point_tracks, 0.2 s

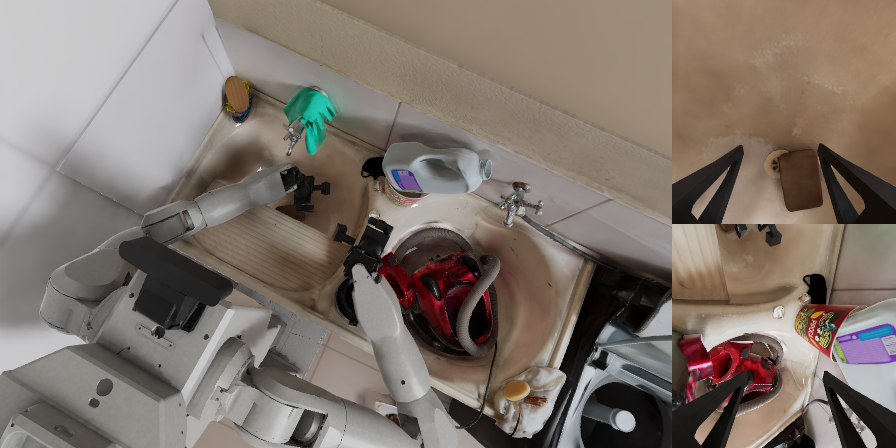R 113 35 1117, 26 -30 92, 36 -85 -38, 89. L -97 -93 1547, 29 33 90, -3 94 -34, 89. Camera 1549, 0 -23 -97
0: (368.3, 252.2, 1.007)
1: (368.8, 252.6, 1.138)
2: (384.2, 219.7, 1.096)
10: (299.5, 187.1, 1.439)
11: (310.3, 213.1, 1.528)
12: (311.7, 187.2, 1.565)

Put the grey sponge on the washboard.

0: (368.3, 252.2, 1.007)
1: (368.8, 252.6, 1.138)
2: (384.2, 219.8, 1.096)
10: (298.1, 188.1, 1.439)
11: (304.6, 216.7, 1.522)
12: (308.3, 191.6, 1.568)
